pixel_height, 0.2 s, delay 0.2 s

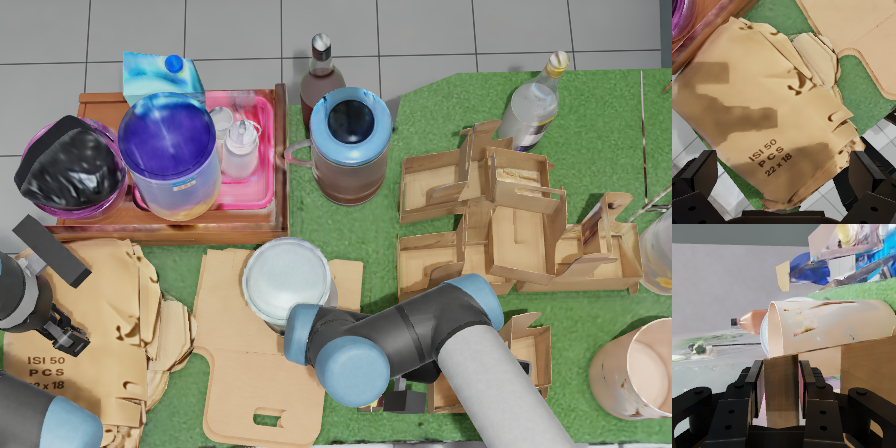R 232 1116 112, 96 25 -13, -24 97 4, 23. L -353 1035 172, 1 100 3, 74 2 -67, 85. Camera 1351, 0 96 27, 100 0 0

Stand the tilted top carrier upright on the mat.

R510369225500500499517 L053313316
